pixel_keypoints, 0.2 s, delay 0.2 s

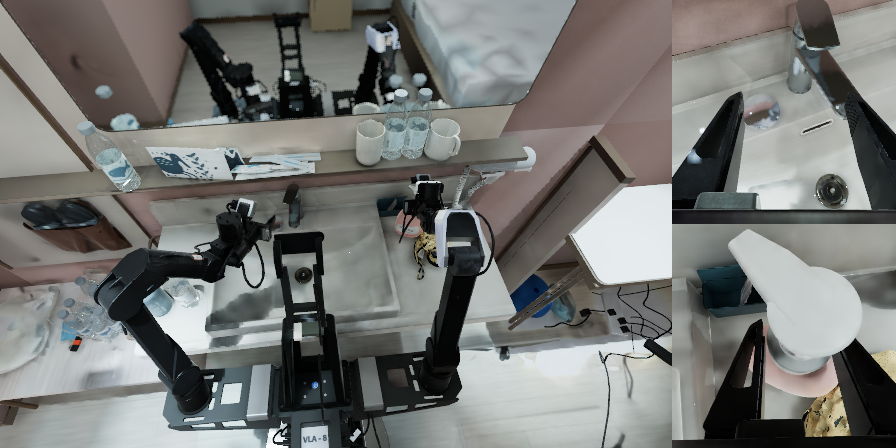R 267 -74 1115, 2 -26 96, 100 0 -2, 36. L -212 -24 970, 26 -54 80, 96 22 -16, 60. Camera 1055, 0 -57 -82

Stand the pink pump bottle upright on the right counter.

R600478385585459394591459395 L408523500439492501416483499
